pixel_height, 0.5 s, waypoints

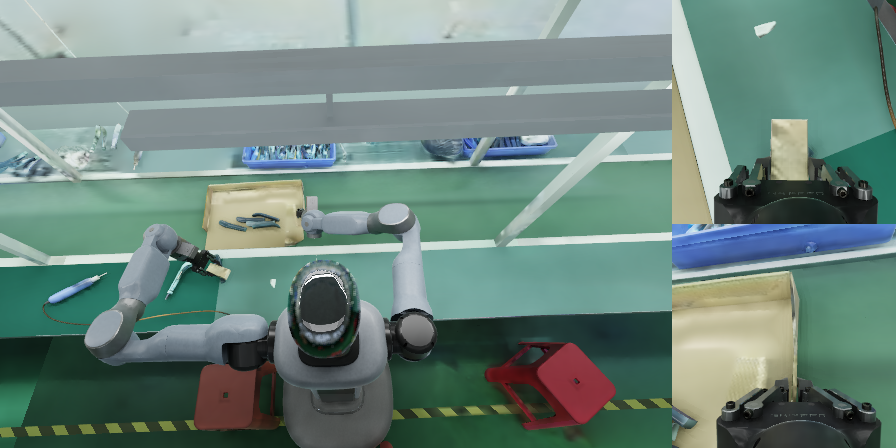R -176 1291 751, -25 75 62, 97 22 13, 10. L -509 1244 438, 33 94 -6, -34 6 -94, 40. Camera 1304, -2 89 46, 100 2 0

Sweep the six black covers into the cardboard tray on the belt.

R304210013500500500490 L204282057499510500460
